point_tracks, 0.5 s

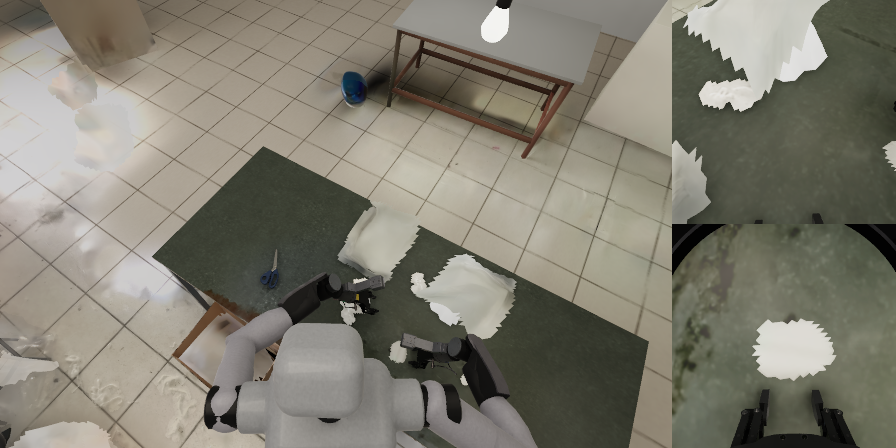R 280 476 1325, -40 37 84, 29 -81 50, 41. L 146 305 1405, 66 36 66, 7 85 -53, 48. Camera 1394, 0 -53 -85
0: (434.2, 353.3, 1.225)
1: (411.9, 364.5, 1.310)
2: (415.1, 347.7, 1.341)
10: (354.3, 296.5, 1.326)
11: (375.1, 312.4, 1.387)
12: (373.0, 295.4, 1.423)

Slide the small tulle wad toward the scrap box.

0: (433.9, 353.1, 1.227)
1: (411.7, 364.0, 1.313)
2: (414.8, 347.5, 1.343)
10: (354.3, 296.5, 1.326)
11: (375.1, 312.4, 1.387)
12: (373.0, 295.3, 1.423)
